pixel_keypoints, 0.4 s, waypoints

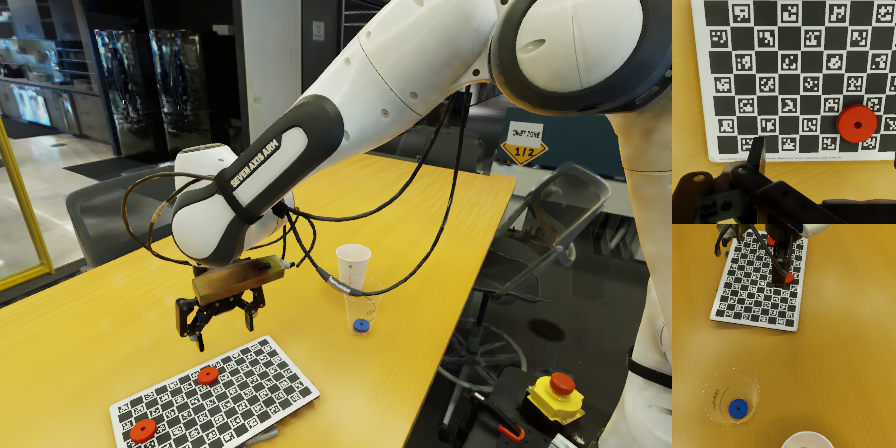R -199 209 649, 0 93 36, -80 22 -56, 83. Camera 561, 4 -90 -43

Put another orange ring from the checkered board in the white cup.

R363630507399695506345730515
